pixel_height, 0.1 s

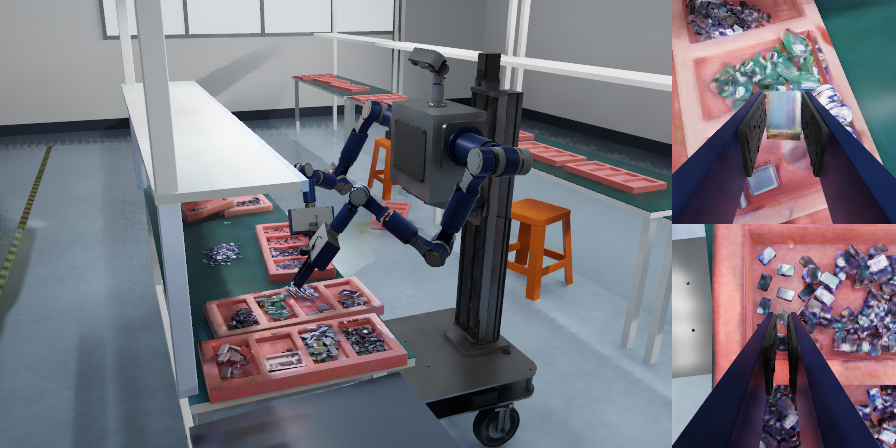R -72 823 1919, 9 91 -40, -97 0 -23, 7. L -109 760 1603, -57 82 -5, -9 0 100, 26. Camera 857, 0 34 94, 100 0 0

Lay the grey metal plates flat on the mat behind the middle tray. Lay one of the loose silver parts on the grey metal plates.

R315258034500500500493 L295278102500505500486
